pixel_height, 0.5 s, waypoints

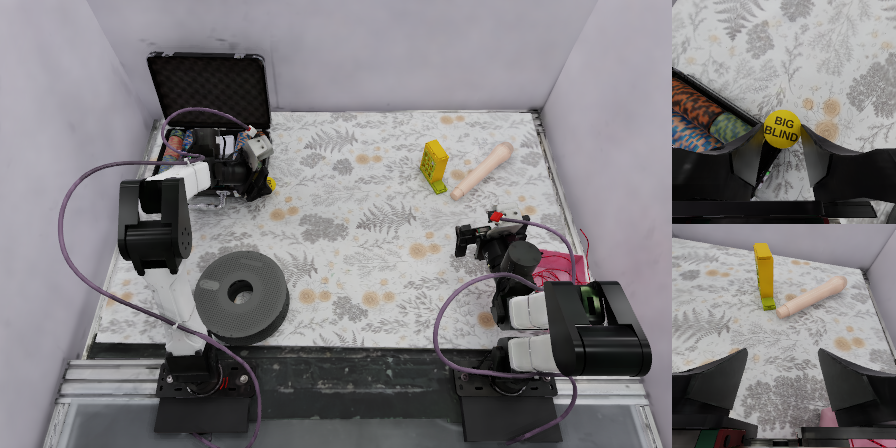R 312 848 501, -11 15 98, 99 -9 13, 91. L -196 885 655, 69 57 44, 50 5 -86, 48. Camera 943, -1 86 51, 100 2 0

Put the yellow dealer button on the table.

R480225095 L304196056509486487488
